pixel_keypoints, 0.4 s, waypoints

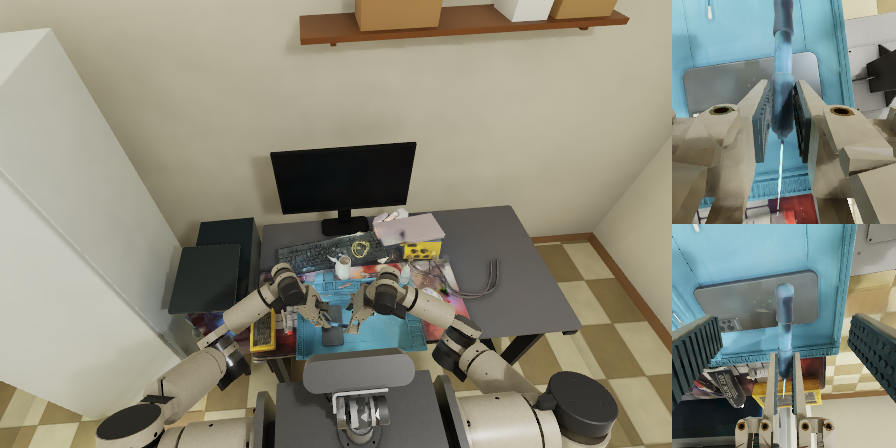R 38 327 1159, -34 60 72, -8 75 -66, 75. L -32 336 1178, 39 64 66, -9 74 -66, 13. Camera 1206, -3 -66 -75

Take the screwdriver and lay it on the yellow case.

R526619492513621495511664489 L476621500490649504491642496
